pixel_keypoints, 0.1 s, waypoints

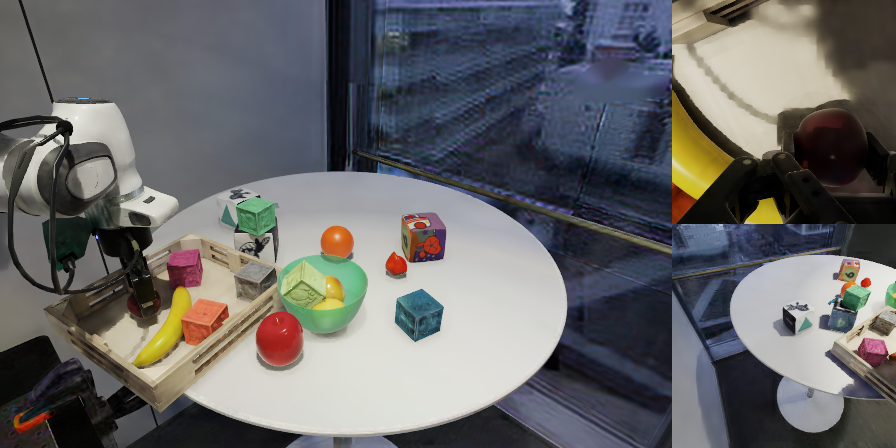R -333 136 720, 0 88 48, -57 -39 72, 52. Camera 494, 0 -88 -48

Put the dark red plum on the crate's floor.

R293528500317638488303595512
